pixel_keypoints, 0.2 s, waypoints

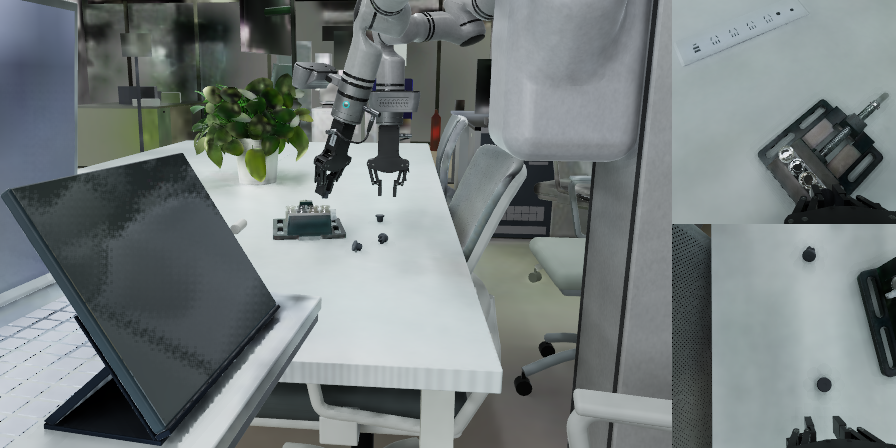R 108 -73 1335, -1 98 22, -99 -4 11, 26. L -21 -70 1183, -28 87 40, 57 -18 80, 17. Camera 283, 0 -98 -22

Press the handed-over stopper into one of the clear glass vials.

R553363500564449500539448500 L507356501493443499484446503
